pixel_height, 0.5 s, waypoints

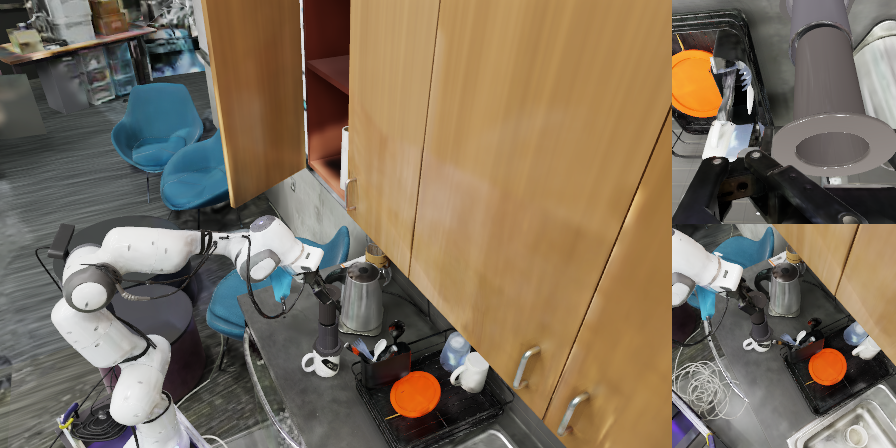R -20 1017 1080, 51 86 9, -28 6 96, 83. Camera 1341, 0 57 82, 100 0 0

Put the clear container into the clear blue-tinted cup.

R327301307502500499460
